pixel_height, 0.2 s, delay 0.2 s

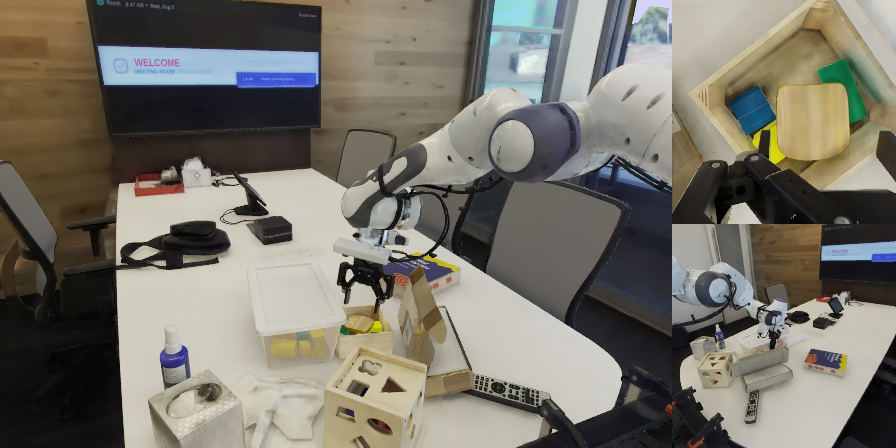R 73 561 933, -13 97 -19, -89 -3 46, 78. Camera 643, 1 34 94, 100 -2 0

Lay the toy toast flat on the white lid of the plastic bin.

R360317056498499499501
